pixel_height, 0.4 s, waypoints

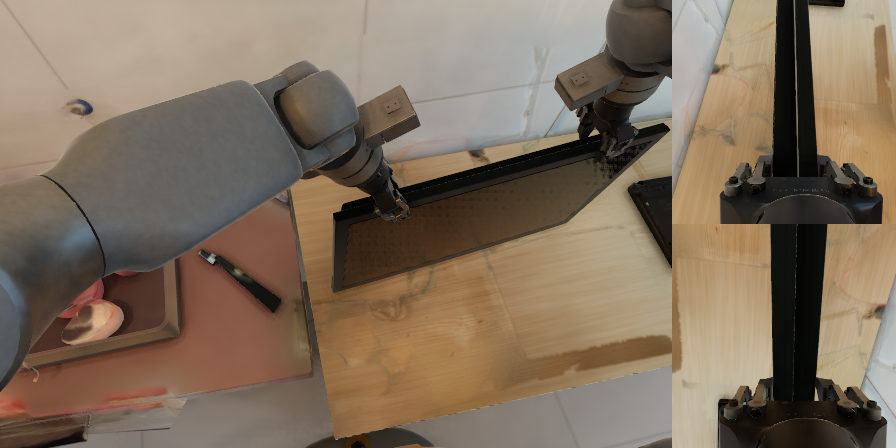R 426 601 450, 28 95 12, -31 -3 95, 44. L 103 603 347, 44 88 17, 30 3 -95, 43. Camera 927, 0 89 46, 100 0 0

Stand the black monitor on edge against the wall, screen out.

R547101325504510502476 L363134323504510502457
